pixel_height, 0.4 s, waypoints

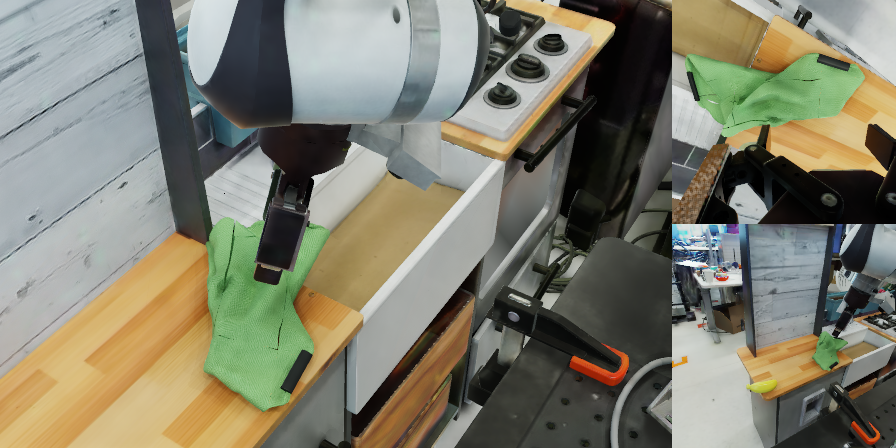R -55 536 568, -24 97 1, -8 -1 -100, 84. Camera 665, 0 67 74, 100 0 0

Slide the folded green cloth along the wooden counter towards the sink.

R272246128500500500501
